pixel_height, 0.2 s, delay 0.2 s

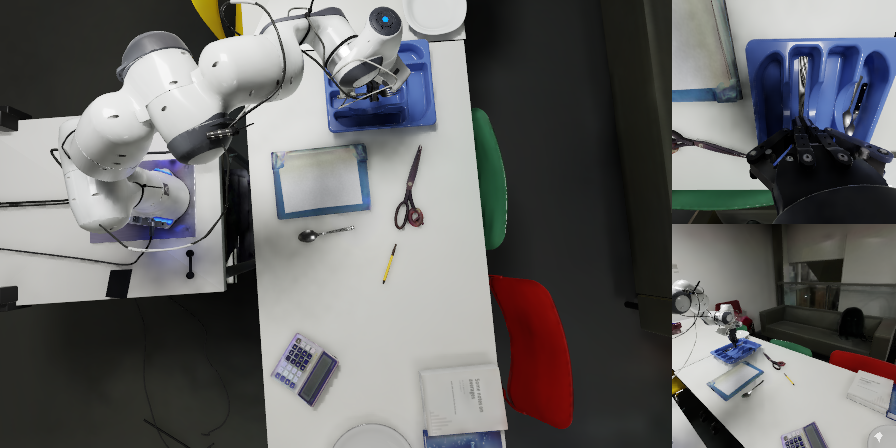R 111 1037 468, 2 100 0, -9 0 100, 7. Camera 1136, 1 100 6, 100 -1 0

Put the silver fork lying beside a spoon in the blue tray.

R372096032500501503493
